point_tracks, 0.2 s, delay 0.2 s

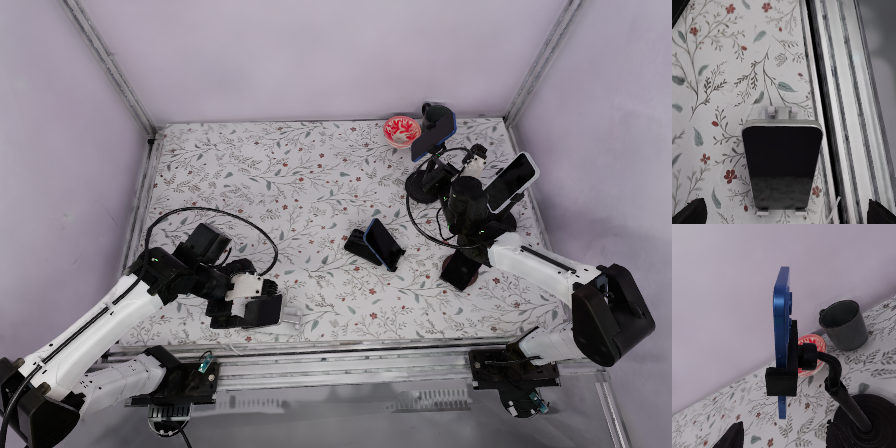R 247 -142 914, -7 -77 63, 84 30 46, 48. L -177 167 824, 55 43 72, -9 88 -47, 94. Camera 971, 1 -46 -89
0: (453.8, 201.3, 0.838)
1: (430.0, 158.8, 0.899)
2: (450.2, 169.4, 0.930)
10: (209.0, 284.2, 0.738)
11: (247.8, 329.3, 0.797)
12: (257.8, 277.0, 0.851)

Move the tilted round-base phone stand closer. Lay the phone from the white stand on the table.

0: (453.5, 200.8, 0.837)
1: (429.7, 158.2, 0.897)
2: (449.9, 168.8, 0.929)
10: (209.0, 284.3, 0.738)
11: (247.8, 329.3, 0.797)
12: (257.8, 277.0, 0.851)
